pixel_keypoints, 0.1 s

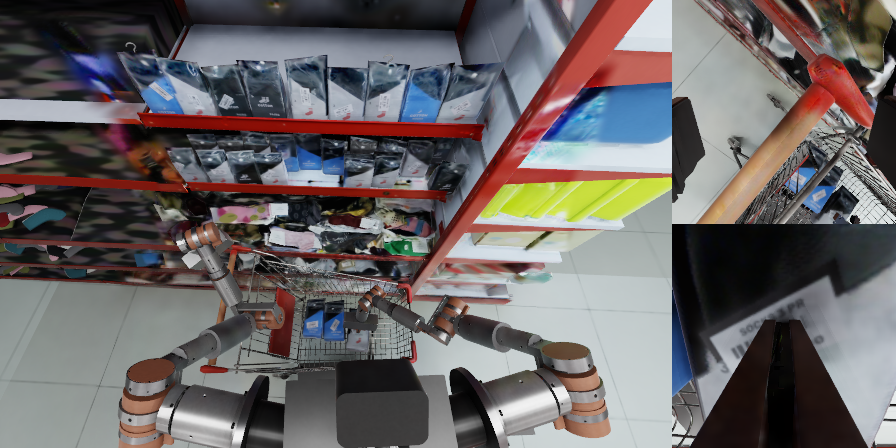R 102 484 1388, -3 61 79, 100 9 -4, 0. L -418 106 1091, -4 20 98, 76 -64 16, 72. Camera 1538, 0 -48 -88

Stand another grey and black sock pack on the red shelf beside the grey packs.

R524646497520659497525660497 L372538500395531500375556500
